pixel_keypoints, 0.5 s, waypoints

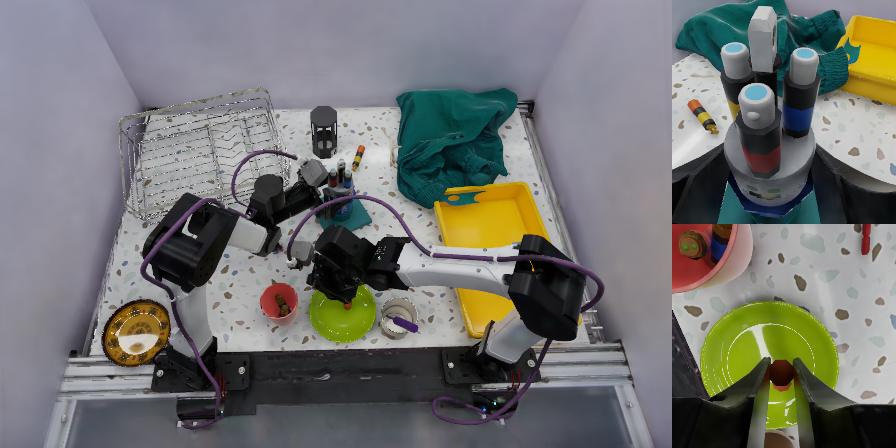R -15 144 933, -54 28 79, 25 -85 47, 19. L 11 -86 1006, 85 -45 29, 53 74 -41, 60. Camera 961, 0 -49 -87

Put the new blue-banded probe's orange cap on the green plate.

R521606521490626526493613516 L460479500509455508501437492
